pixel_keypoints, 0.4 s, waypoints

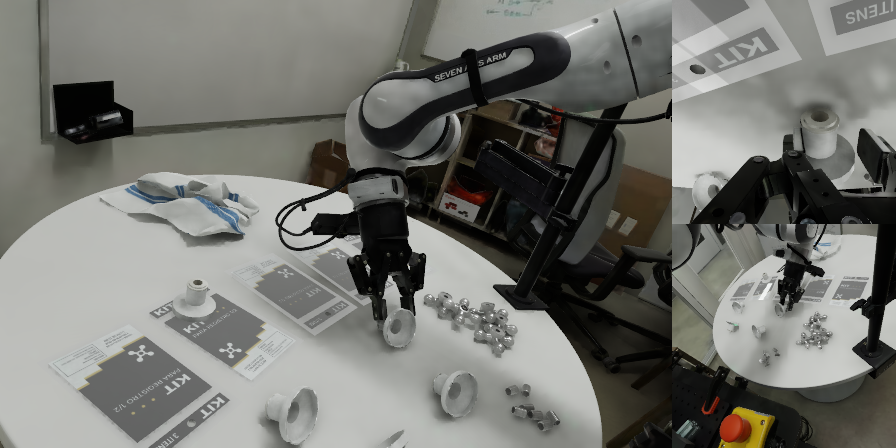R 88 136 677, 10 98 -19, 87 1 50, 45. Camera 403, 25 -88 -41

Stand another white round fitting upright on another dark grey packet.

R545522504533642505571638505
